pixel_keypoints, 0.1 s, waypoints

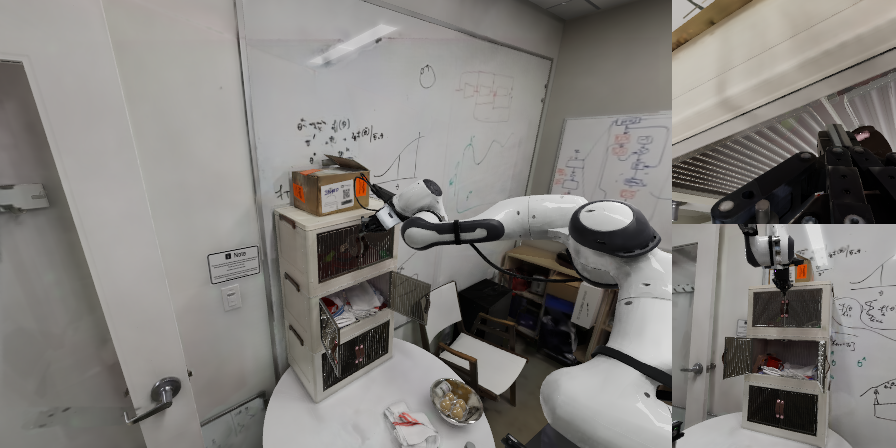R 100 33 1037, -57 41 71, 82 30 49, 0. Camera 1105, -2 -95 -31

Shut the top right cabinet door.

R547491501523509501528512506
